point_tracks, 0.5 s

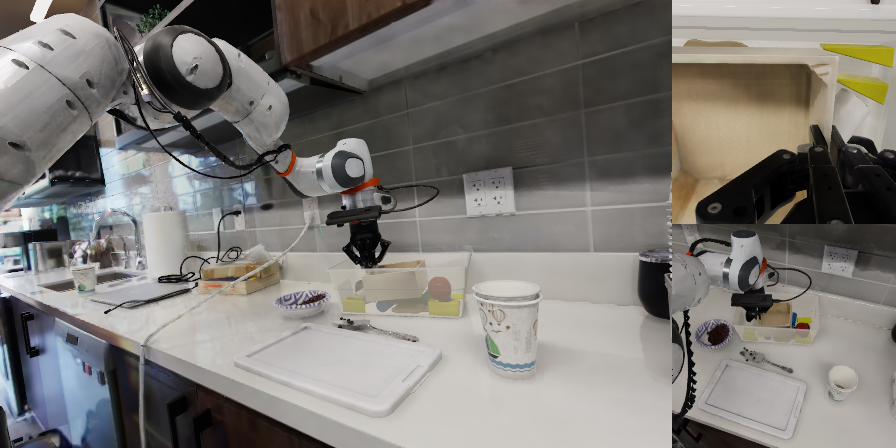R 90 130 868, 16 99 4, -90 13 41, 6. Camera 268, -11 -99 -5
0: (363.7, 228.6, 0.864)
1: (375.7, 273.9, 0.863)
2: (366.2, 274.6, 0.873)

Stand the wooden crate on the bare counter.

0: (363.5, 225.0, 0.866)
1: (375.0, 270.2, 0.865)
2: (367.7, 270.9, 0.874)
